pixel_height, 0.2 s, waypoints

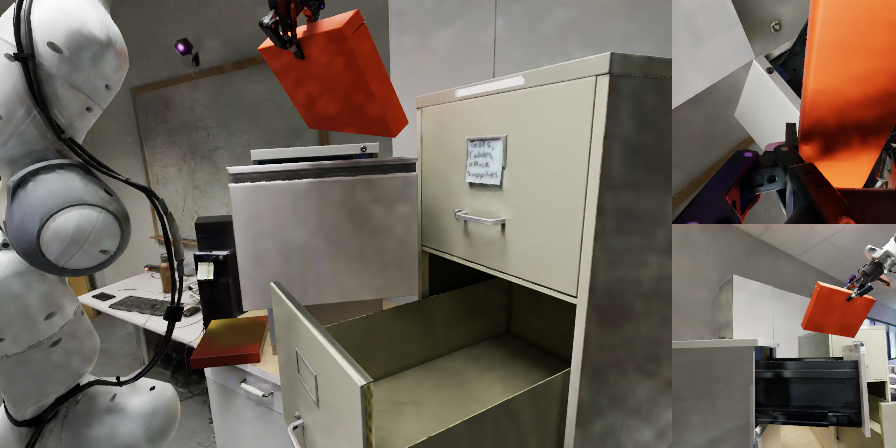R -43 -192 734, 23 60 77, -63 69 -35, 48. Camera 675, -1 21 98, 100 6 0

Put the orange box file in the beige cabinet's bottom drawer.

R310032873501514503460
